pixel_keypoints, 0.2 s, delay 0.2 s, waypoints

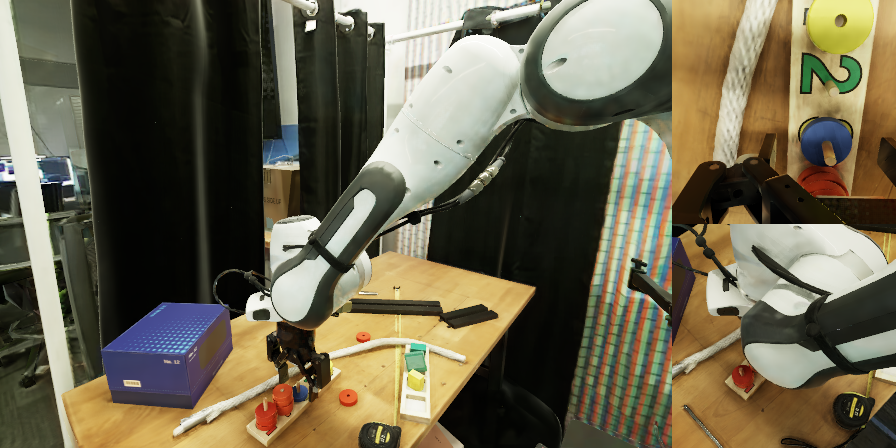R -73 323 641, 2 97 25, 80 13 -59, 71. Camera 495, -2 -97 -24

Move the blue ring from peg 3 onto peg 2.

R459665500447732497479760503
